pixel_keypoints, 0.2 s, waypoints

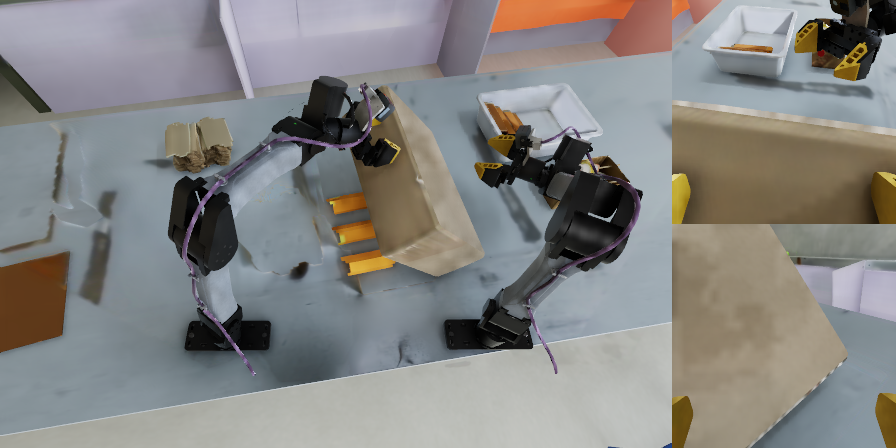R 382 -178 892, -84 -43 34, 54 -70 47, 93. L 113 -201 795, 87 -7 49, 34 80 -49, 90. Camera 879, -1 -50 -87

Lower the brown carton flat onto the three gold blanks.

R700436538644428543663386537 L502379541555412539536363544
